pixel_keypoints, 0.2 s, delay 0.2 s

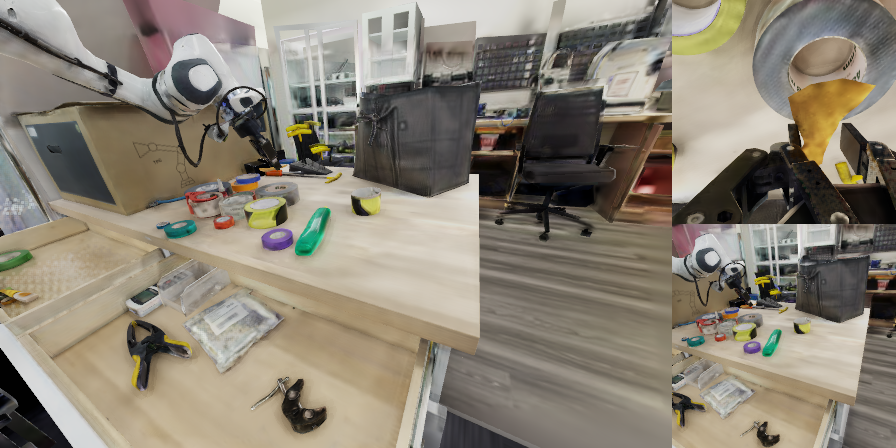R -189 -183 750, 43 69 59, -53 -34 78, 37. Camera 281, -7 -89 -44

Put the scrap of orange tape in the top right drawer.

R393363282425429321423427287
